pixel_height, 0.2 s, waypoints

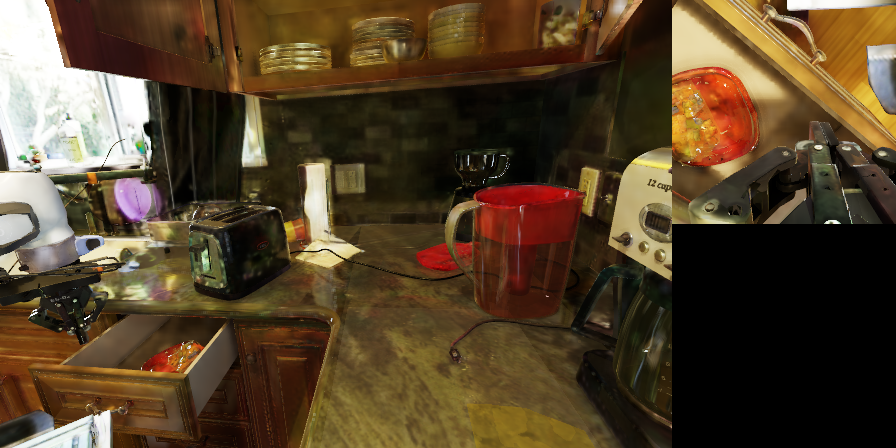R -547 389 580, 3 100 3, -86 4 -51, 0. Camera 606, -2 29 96, 100 6 0

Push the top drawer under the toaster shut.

R082338216500500500501
